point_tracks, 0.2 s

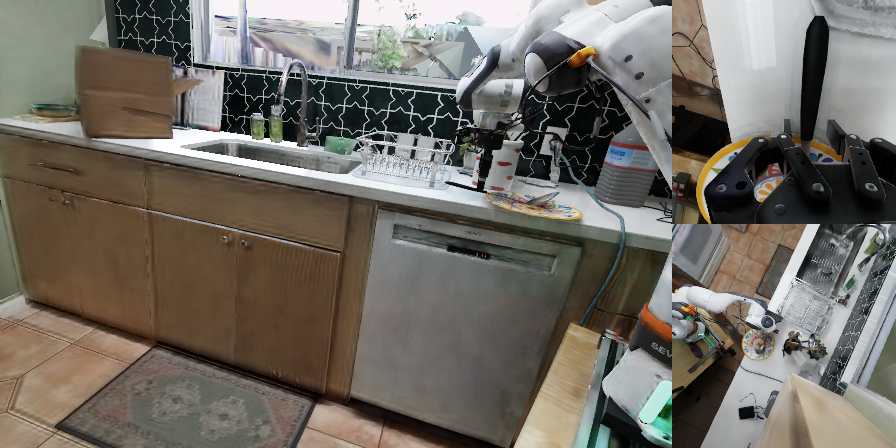R 461 -126 1171, -8 94 33, 35 -28 89, 46. Camera 286, 10 -93 -35
0: (488.9, 146.5, 1.131)
1: (480.5, 186.5, 1.141)
2: (480.6, 182.6, 1.200)

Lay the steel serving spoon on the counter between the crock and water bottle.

0: (488.0, 151.0, 1.134)
1: (478.8, 190.7, 1.147)
2: (479.1, 186.5, 1.205)
